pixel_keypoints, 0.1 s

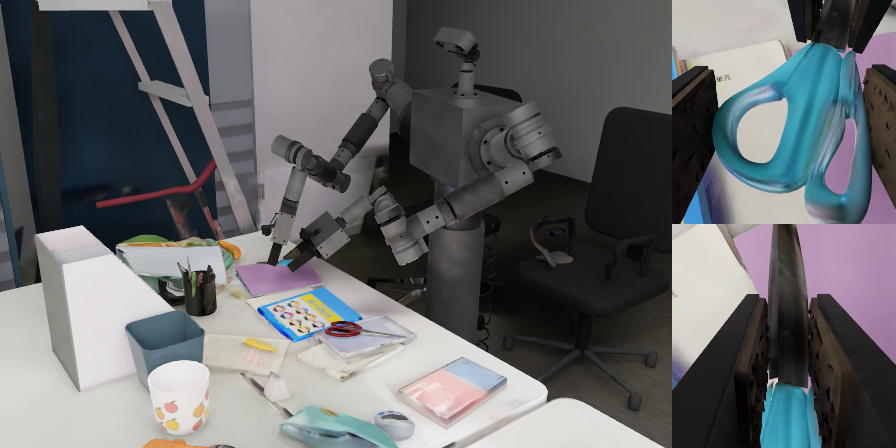R -169 94 1904, -30 89 33, 2 -34 94, 12. L -119 102 1901, -78 62 0, -26 -32 91, 46. Camera 846, 0 -94 -34

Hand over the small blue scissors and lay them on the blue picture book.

R450493500436559493439547507 L491515500455554489456558511
